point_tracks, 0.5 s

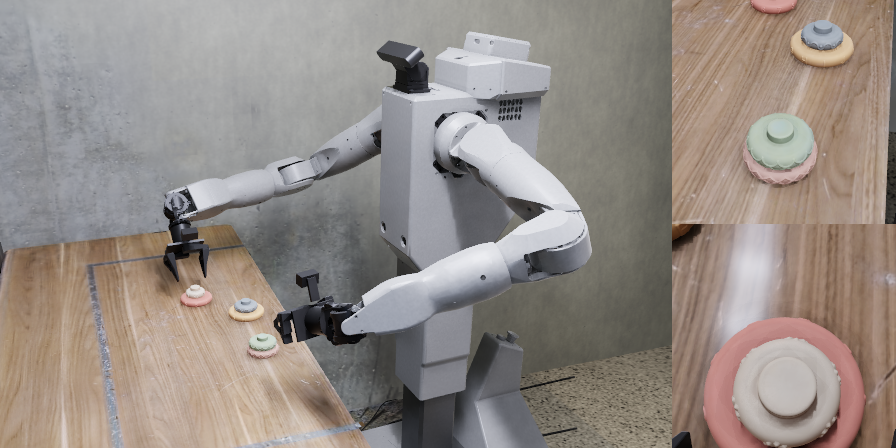R -399 142 2056, 28 91 -32, -90 14 -40, 74. L -89 204 1618, -54 5 84, 82 -20 54, 89. Base. Camera 903, 0 -94 -34
0: (181.8, 235.7, 2.094)
1: (207.7, 272.5, 2.075)
2: (174.3, 278.2, 2.037)
10: (323.9, 321.2, 1.517)
11: (316.0, 311.5, 1.648)
12: (273.2, 324.8, 1.589)
base: (0.000, 0.000, 0.000)

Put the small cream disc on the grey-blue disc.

0: (183.9, 247.1, 2.078)
1: (209.6, 284.5, 2.058)
2: (176.3, 290.1, 2.020)
10: (323.8, 321.2, 1.517)
11: (316.1, 311.5, 1.648)
12: (273.0, 324.7, 1.589)
